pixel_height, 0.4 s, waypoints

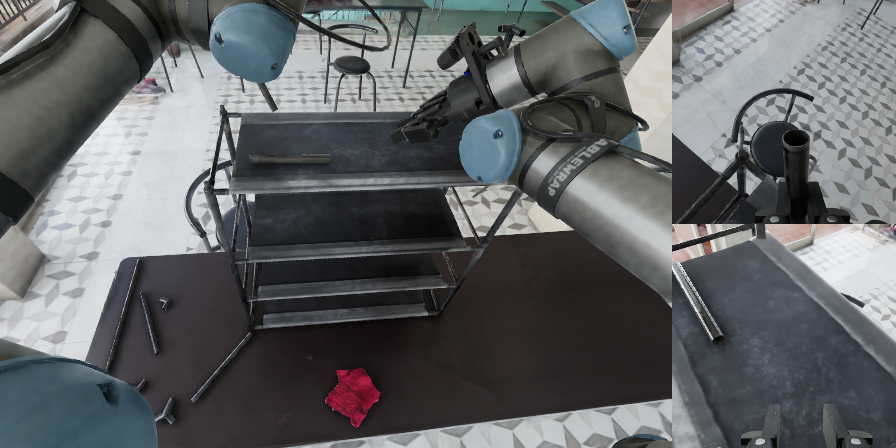R 140 340 532, -62 70 36, 45 -5 89, 32. L -138 270 619, -34 74 58, 71 -20 68, 14. Camera 945, 4 75 66, 100 -6 0

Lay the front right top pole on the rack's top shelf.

R444143613512548508501 L293080657477471457486
